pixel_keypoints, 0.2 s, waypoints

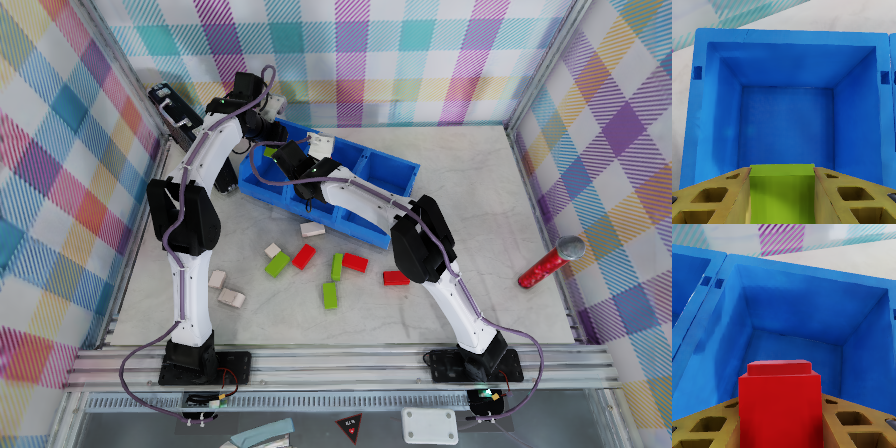R -29 -152 916, 18 -38 90, 98 15 -14, 31. L -165 -234 936, 23 -4 97, 92 32 -21, 30. Camera 852, -1 -50 -87

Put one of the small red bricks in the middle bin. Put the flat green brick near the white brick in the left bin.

R484435581492415567499417572 L428363572453379564440373562
